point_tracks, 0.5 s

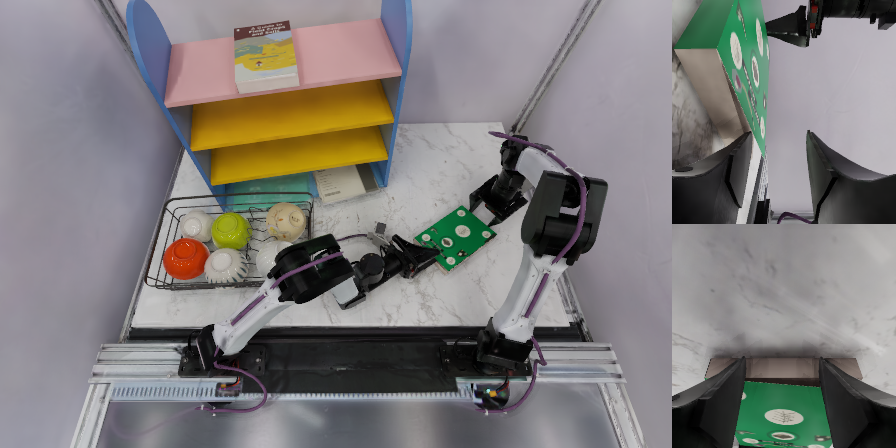R 420 -22 959, 9 46 88, 58 70 -42, 59. L 249 82 876, 84 -48 24, -3 -49 -87, 44. Camera 859, -3 -50 -87
0: (496.1, 193.6, 0.853)
1: (471.7, 206.9, 0.976)
2: (492.7, 225.8, 0.942)
10: (394.4, 279.3, 0.847)
11: (433.7, 250.2, 0.848)
12: (428.4, 260.2, 0.904)

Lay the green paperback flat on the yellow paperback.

0: (498.8, 192.2, 0.864)
1: (472.7, 207.1, 0.985)
2: (493.9, 225.9, 0.950)
10: (391.9, 276.2, 0.831)
11: (426.2, 254.6, 0.879)
12: (423.0, 258.9, 0.896)
